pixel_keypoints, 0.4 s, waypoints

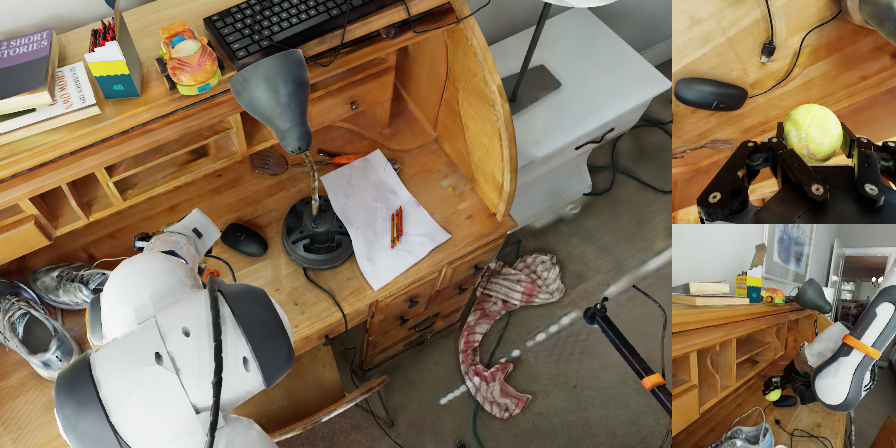R -320 27 1178, -22 -14 97, -97 -5 -23, 61. Camera 1311, 0 -49 -87

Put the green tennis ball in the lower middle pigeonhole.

R360528493361477473340485480
